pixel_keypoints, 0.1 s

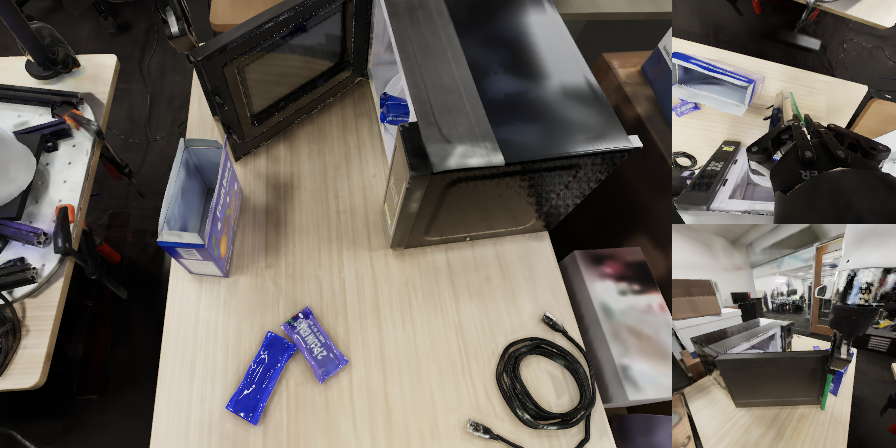R -222 -269 667, 8 44 90, -28 -85 44, 16. Camera 705, 0 -45 -89

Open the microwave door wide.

R311129518353241511350209520
